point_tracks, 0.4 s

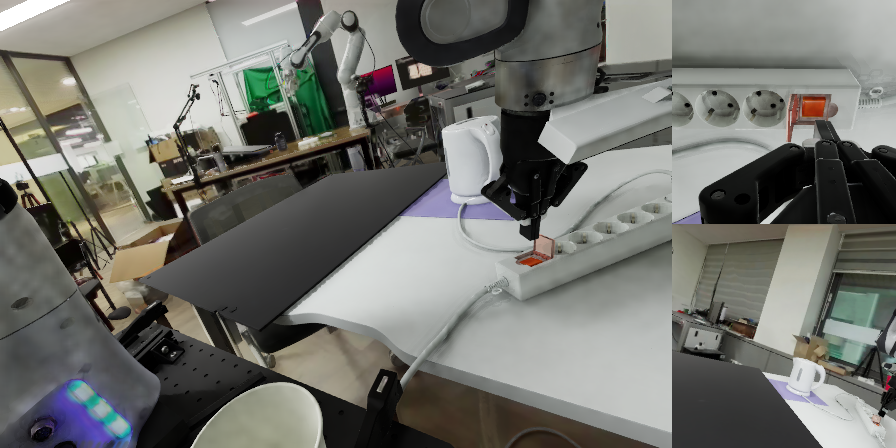R 254 7 442, 24 82 53, -94 33 -10, 0. Camera 315, -28 -90 -33
0: (536.7, 143.1, 0.378)
1: (536.4, 226.7, 0.443)
2: (522.7, 231.9, 0.441)

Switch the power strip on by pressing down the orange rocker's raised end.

0: (538.2, 154.1, 0.382)
1: (537.4, 235.4, 0.446)
2: (524.1, 240.5, 0.444)
